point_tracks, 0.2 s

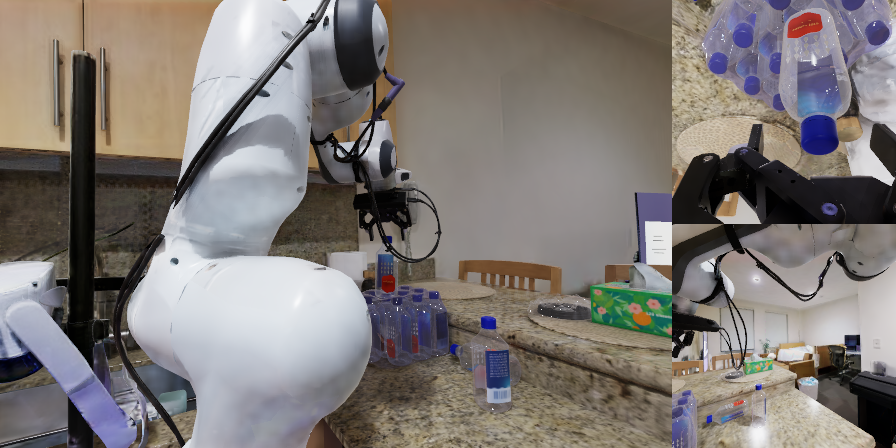R 153 46 964, 18 89 43, -95 4 32, 87. Camera 367, -3 -100 3
0: (382.8, 202.4, 0.913)
1: (406.0, 239.0, 0.947)
2: (369.9, 239.8, 0.981)

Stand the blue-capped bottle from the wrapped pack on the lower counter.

0: (382.0, 202.8, 0.909)
1: (405.5, 239.0, 0.945)
2: (369.5, 239.9, 0.980)
